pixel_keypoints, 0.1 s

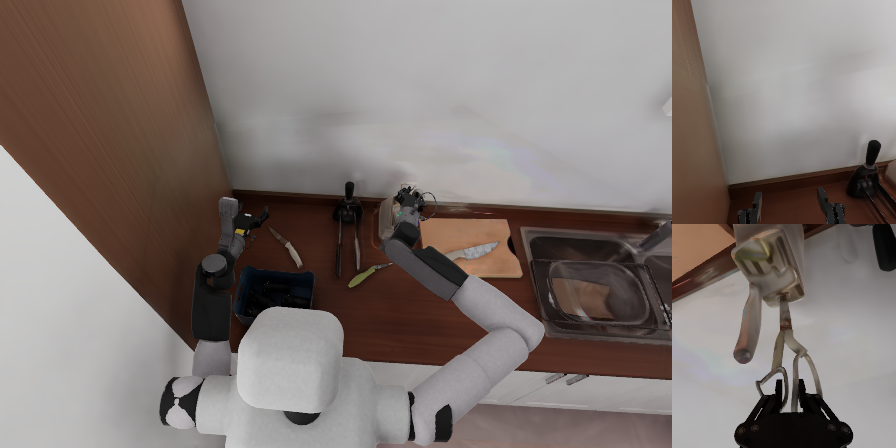R 227 -95 1184, 25 -54 80, -89 -46 -3, 18. L -252 -47 1207, 18 -65 74, 98 17 -9, 70. Camera 1257, 3 -56 -83

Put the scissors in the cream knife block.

R571483505578455505572450505
